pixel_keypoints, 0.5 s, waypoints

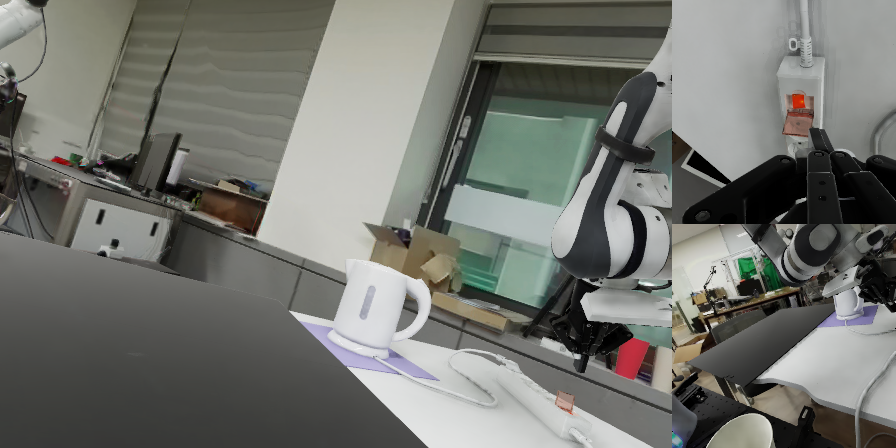R 421 241 775, -3 93 38, -99 -7 10, 0. Camera 208, 31 -95 3

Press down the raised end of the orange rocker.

R758620503760712499724706505
